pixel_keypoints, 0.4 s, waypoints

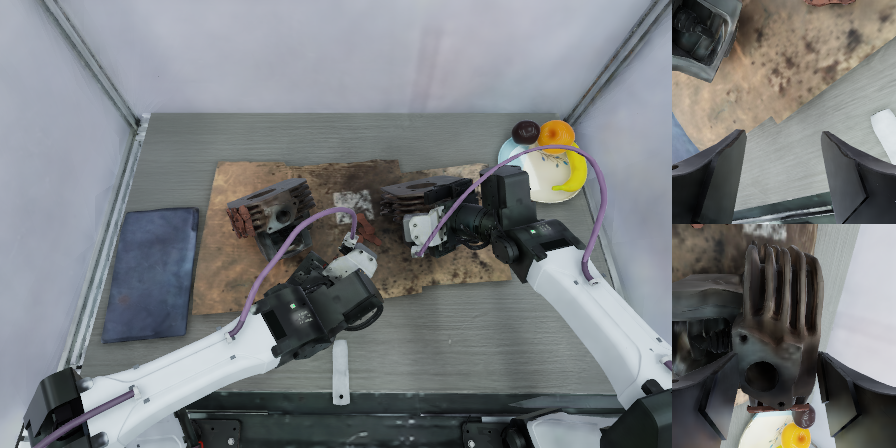R 194 -31 761, -53 -17 83, -16 -94 -30, 63. L -47 129 712, 1 -19 98, 79 61 11, 61. Camera 842, -1 -44 -90

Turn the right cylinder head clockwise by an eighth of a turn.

R642515494602493497606462509 L500786509516709502470704498
